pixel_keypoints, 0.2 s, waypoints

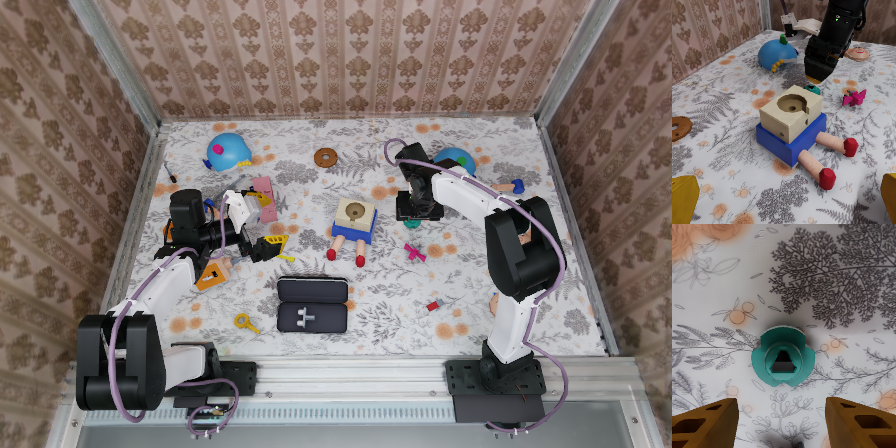R 195 -23 1036, 4 26 96, 100 -1 -3, 44. L -132 -9 898, 87 -25 42, 44 78 -45, 93. Camera 958, -3 -49 -87

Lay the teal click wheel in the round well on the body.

R586466519567488517589487518 L384515500449525500430464500
